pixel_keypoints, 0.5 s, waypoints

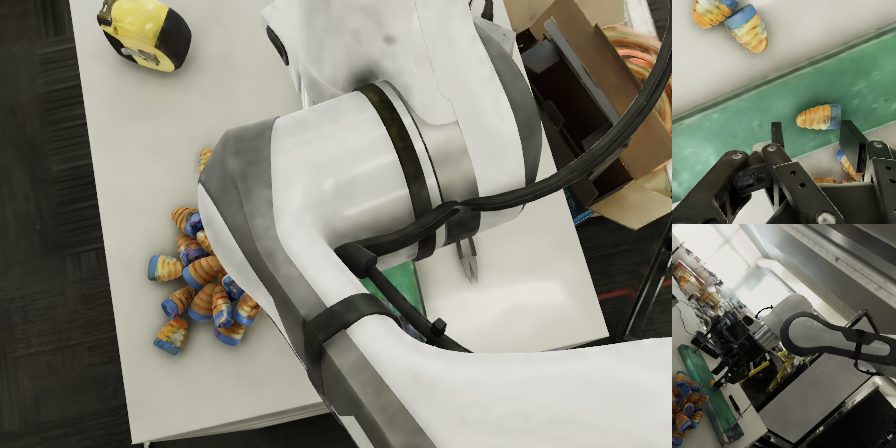R 15 -49 680, -2 25 97, -19 95 -25, 47. Camera 700, 0 -26 -97

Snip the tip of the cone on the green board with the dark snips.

R663422400662469411603514424
